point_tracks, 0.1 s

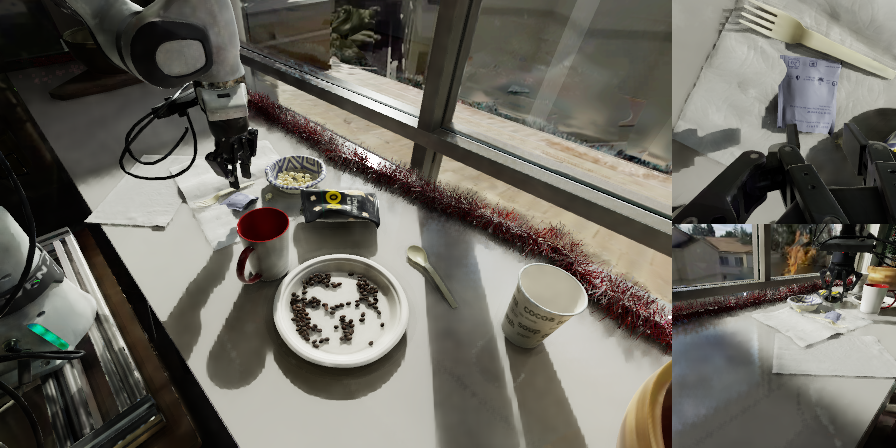R -205 -97 720, -2 74 68, 41 -61 68, 38. Camera 490, 1 -74 -67
0: (229.5, 126.4, 0.639)
1: (231.9, 185.9, 0.701)
2: (248.2, 171.8, 0.740)

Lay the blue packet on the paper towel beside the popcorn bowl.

0: (229.5, 132.2, 0.645)
1: (225.8, 195.9, 0.693)
2: (253.4, 171.9, 0.759)
